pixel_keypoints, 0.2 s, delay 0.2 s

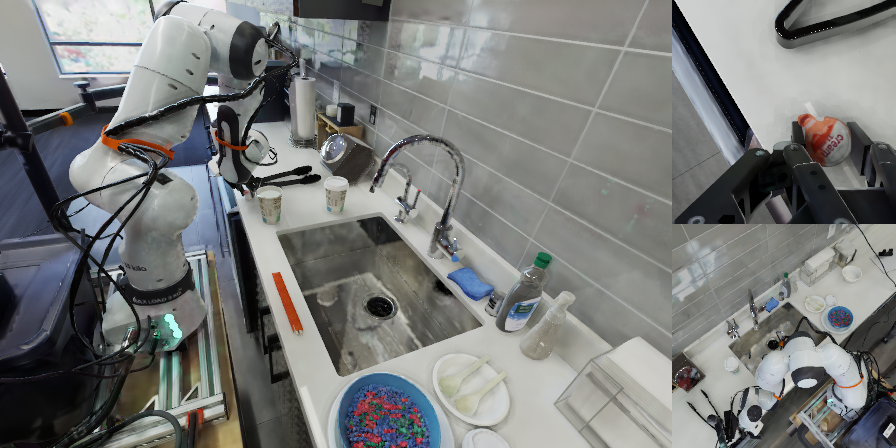R -337 -118 1265, 0 55 84, 99 14 -9, 36. Camera 657, 5 -83 -56

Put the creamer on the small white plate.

R412396476414429477425432478
